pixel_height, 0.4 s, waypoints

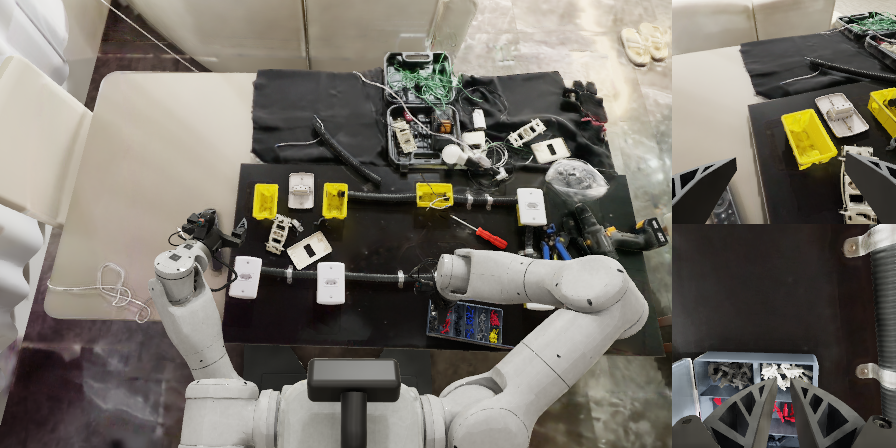R 292 1203 207, -1 99 -11, 17 11 98, 10. L -275 1065 411, 23 60 77, 96 -1 -28, 90. Camera 1248, 1 94 35, 100 -1 0

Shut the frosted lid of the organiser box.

R456315140499500500499
